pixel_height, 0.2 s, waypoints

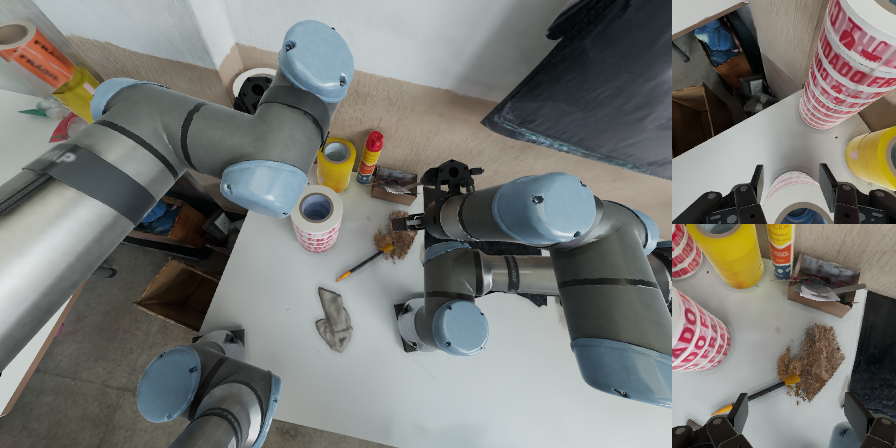R 225 481 208, -5 94 34, 99 0 15, 87. L -101 425 316, -30 92 26, 66 0 75, 55. Camera 751, 6 92 38, 100 -7 0

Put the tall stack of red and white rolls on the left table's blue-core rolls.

R414222270500500500499 L297207259503500502499
